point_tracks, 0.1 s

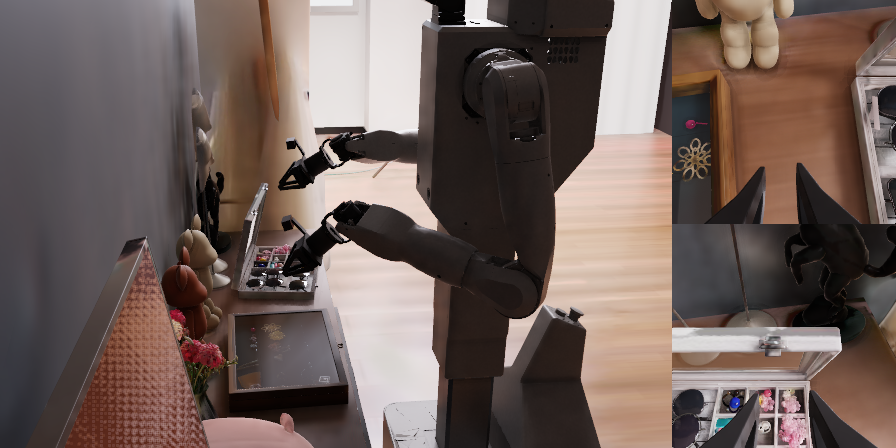R -153 -114 2260, -85 49 21, 4 -33 94, 31. L -121 115 1937, -74 63 25, 4 -34 94, 19. Camera 900, 0 -94 -34
0: (317.9, 163.5, 2.234)
1: (281.9, 187.0, 2.236)
2: (283.8, 182.0, 2.284)
10: (322.8, 240.3, 1.907)
11: (287.9, 267.3, 1.956)
12: (286.4, 273.5, 1.919)

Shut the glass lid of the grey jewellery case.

0: (314.7, 161.8, 2.230)
1: (278.1, 184.5, 2.230)
2: (280.1, 179.5, 2.279)
10: (323.5, 240.1, 1.901)
11: (288.5, 267.0, 1.950)
12: (287.0, 273.2, 1.913)
